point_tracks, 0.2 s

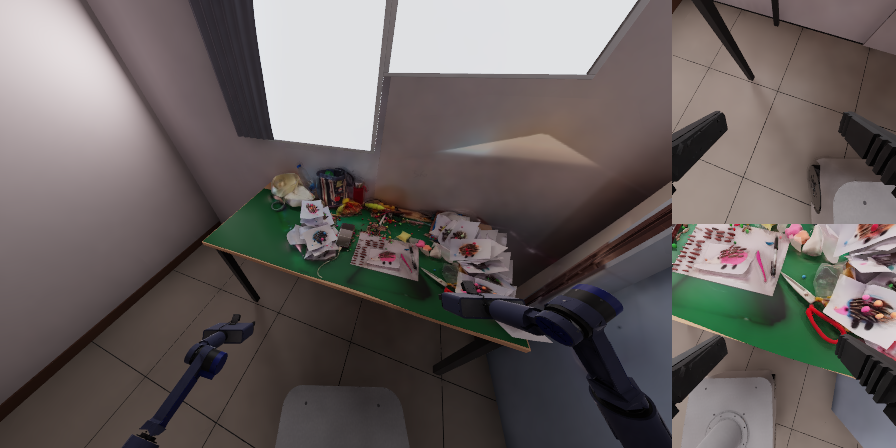R 374 229 583, 5 21 98, 100 1 -5, 82. L -410 442 831, 3 21 98, 100 -1 -2, 82. Base. Camera 746, -2 -72 -69
0: (484.4, 306.2, 0.466)
1: (439.5, 297.3, 0.586)
2: (473.4, 298.2, 0.581)
10: (227.1, 333.8, 0.714)
11: (254.6, 324.1, 0.830)
12: (231.8, 324.0, 0.832)
base: (0.000, 0.000, 0.000)

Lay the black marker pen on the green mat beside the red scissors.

0: (484.4, 306.2, 0.466)
1: (439.5, 297.4, 0.586)
2: (473.3, 298.3, 0.581)
10: (227.0, 333.9, 0.714)
11: (254.5, 324.1, 0.830)
12: (231.8, 324.0, 0.833)
base: (0.009, -0.004, 0.019)
